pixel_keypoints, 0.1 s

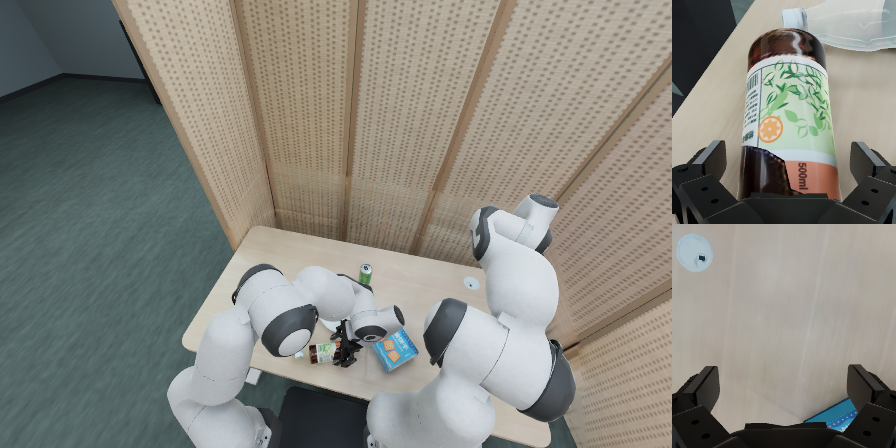R 538 166 937, -2 69 72, -7 72 -69, 85. L -9 490 1037, -67 58 47, -13 -71 69, 85. Camera 1129, 2 -69 -72

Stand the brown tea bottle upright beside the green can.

R669539500 L518672507495669507500711507
